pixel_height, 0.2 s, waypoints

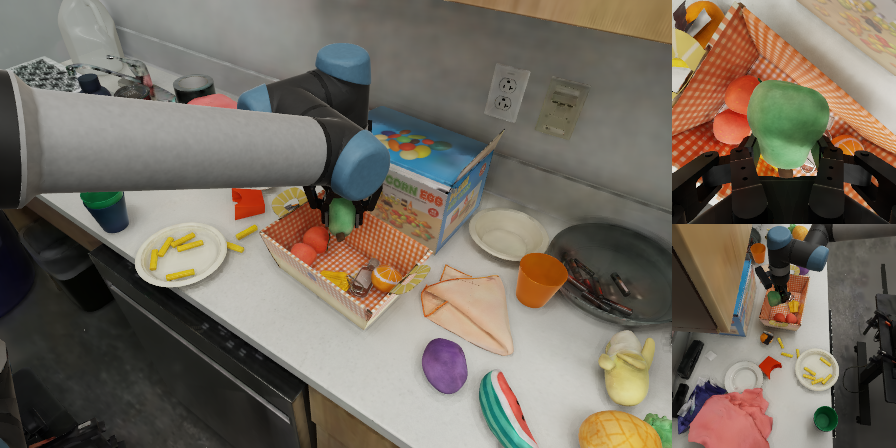R 11 541 606, 0 100 0, 100 0 -7, 45. Camera 672, 0 68 74, 100 0 0

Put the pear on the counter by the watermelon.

R347198181509500494460
